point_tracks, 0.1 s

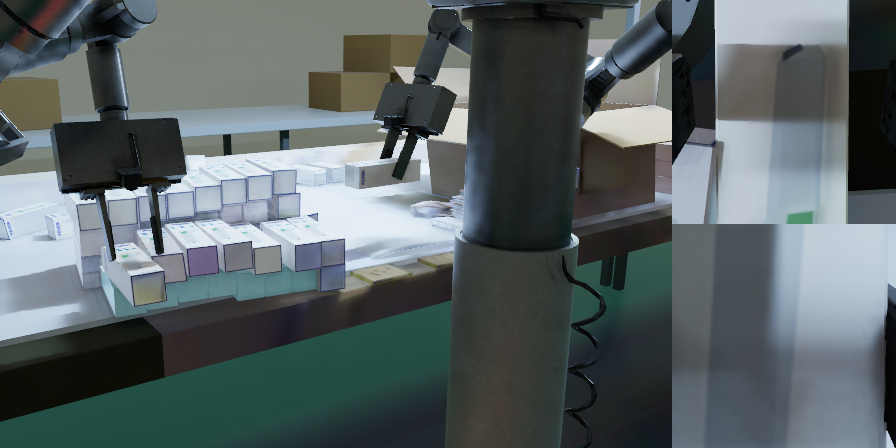R 107 -106 1356, -34 94 -1, -58 -20 79, 43. L -272 32 933, 18 98 -8, -86 12 -49, 56. Camera 370, 0 -97 -24
0: (411.3, 113.2, 1.357)
1: (401.0, 172.5, 1.331)
2: (380.3, 168.0, 1.381)
10: (121.3, 161.9, 0.943)
11: (106.6, 251.7, 0.915)
12: (162.9, 244.0, 0.952)

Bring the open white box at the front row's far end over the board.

0: (410.0, 119.4, 1.365)
1: (399.0, 178.4, 1.339)
2: (379.4, 173.9, 1.387)
10: (122.8, 171.3, 0.941)
11: (109.3, 261.6, 0.912)
12: (164.1, 253.5, 0.948)
